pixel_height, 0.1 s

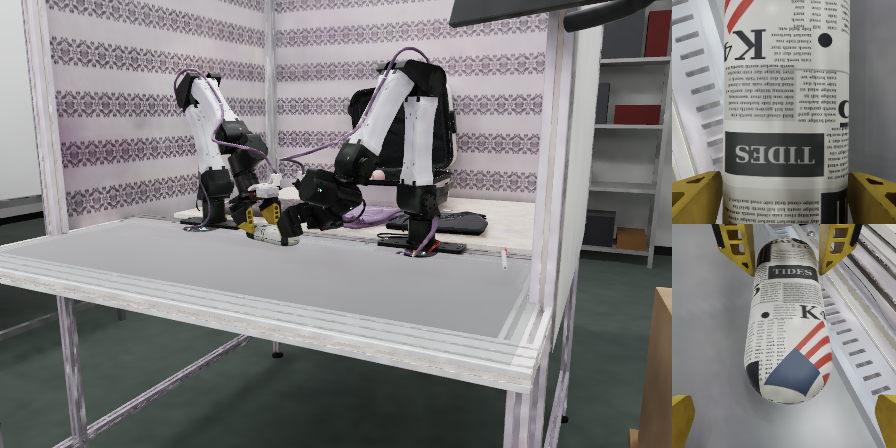R -85 261 1236, -61 50 61, 70 -1 71, 89. L -185 278 1337, 33 89 -31, -69 1 -72, 60. Camera 312, 0 20 98, 100 0 0

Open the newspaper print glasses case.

R295235033500499499489 L262227034500500500494
